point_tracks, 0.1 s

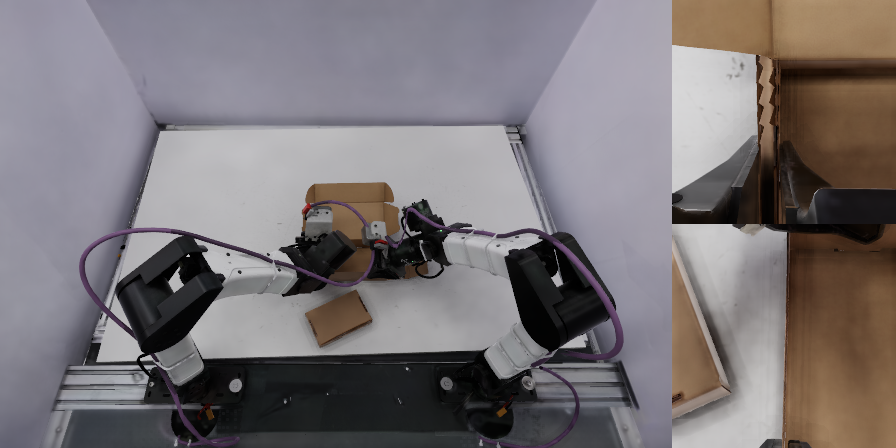R 82 116 882, -81 34 48, -1 -83 56, 2. L -50 81 913, -3 -30 95, 100 0 3, 6. Camera 862, 0 -51 -86
0: (416.0, 257.6, 0.824)
1: (370.6, 276.5, 0.876)
2: (370.0, 268.3, 0.888)
10: (314.8, 278.0, 0.798)
11: (321.1, 256.7, 0.913)
12: (310.5, 256.8, 0.912)

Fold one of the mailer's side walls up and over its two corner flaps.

0: (416.0, 257.6, 0.824)
1: (370.6, 276.0, 0.877)
2: (370.1, 268.5, 0.888)
10: (314.1, 277.3, 0.800)
11: (320.0, 255.4, 0.914)
12: (311.9, 255.5, 0.913)
